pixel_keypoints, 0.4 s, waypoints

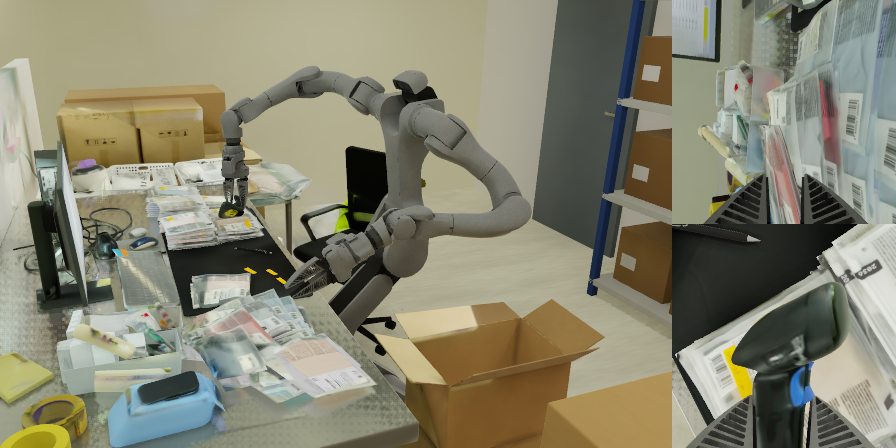R -382 -68 2310, 1 96 29, -99 -3 12, 40. L -115 172 1586, -85 52 -14, 39 77 50, 24. Base. Camera 841, 0 -94 -34

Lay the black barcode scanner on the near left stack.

R399430503403476504398475502 L495561500461607501452586499 B500500500
